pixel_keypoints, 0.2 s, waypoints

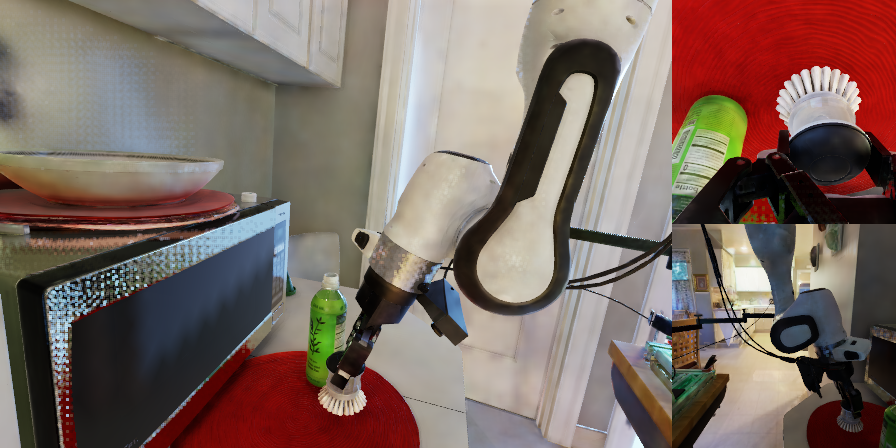R 12 216 530, -41 87 28, -25 19 -95, 55. Camera 428, 7 -97 -21

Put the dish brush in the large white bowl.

R543529466508625437501639509
